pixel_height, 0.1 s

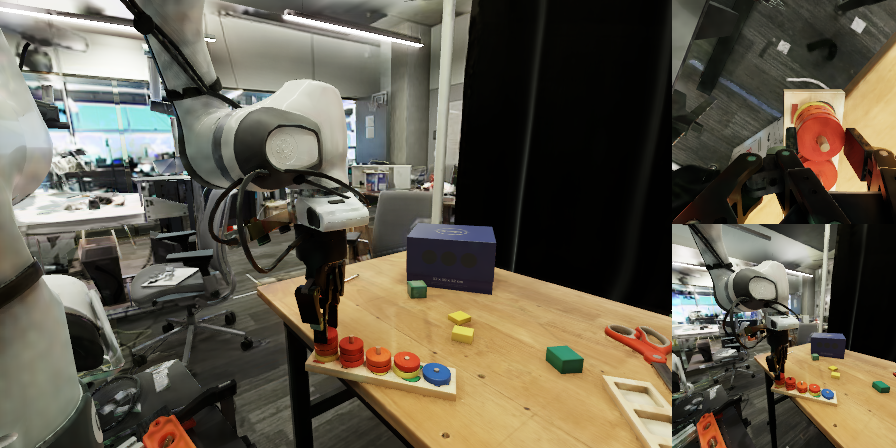R -22 259 460, 0 100 0, 33 0 94, 36. Camera 319, 0 21 98, 100 2 0

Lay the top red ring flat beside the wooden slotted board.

R324319075500500500464
